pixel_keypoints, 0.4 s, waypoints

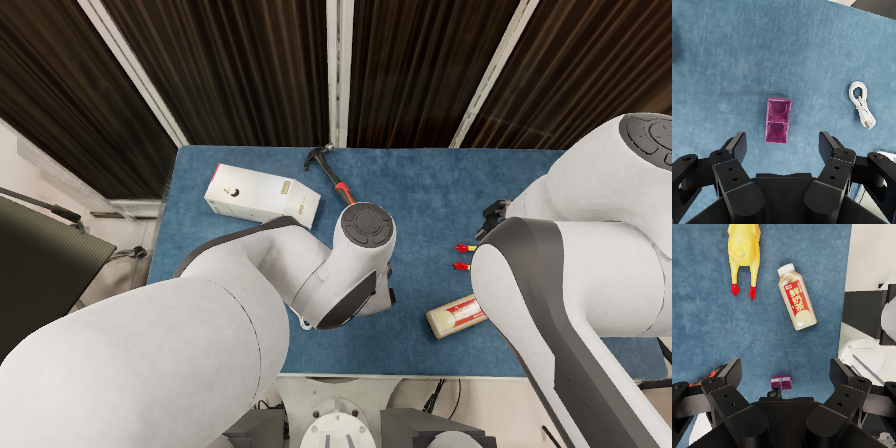R 240 65 574, -3 39 92, -1 92 -39, 85. L 37 131 760, -1 40 92, -97 20 -10, 70. Camera 856, 1 -40 -92

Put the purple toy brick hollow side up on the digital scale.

L522583605499606593538599587
